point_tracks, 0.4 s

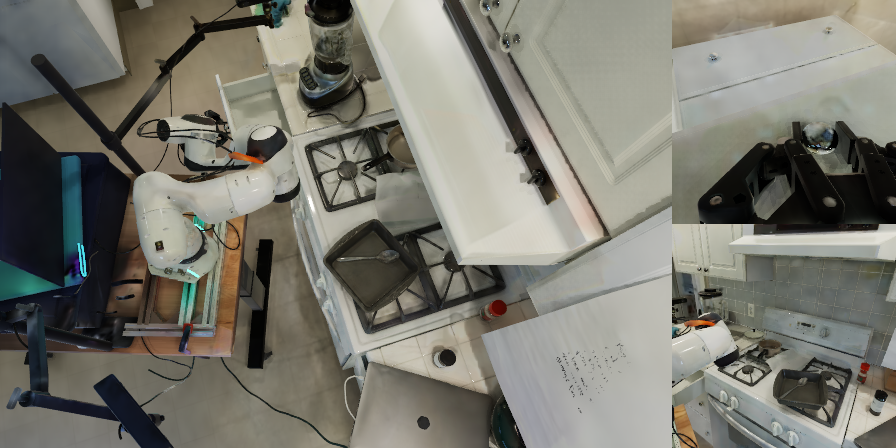R -420 -367 1772, 37 -21 91, -29 -95 -11, 33. Camera 1404, 0 -34 -94
0: (207.0, 129.2, 1.663)
1: (228.5, 135.0, 1.775)
2: (224.2, 121.6, 1.769)

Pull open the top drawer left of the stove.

0: (195.4, 131.4, 1.655)
1: (215.6, 133.5, 1.767)
2: (214.0, 128.3, 1.764)
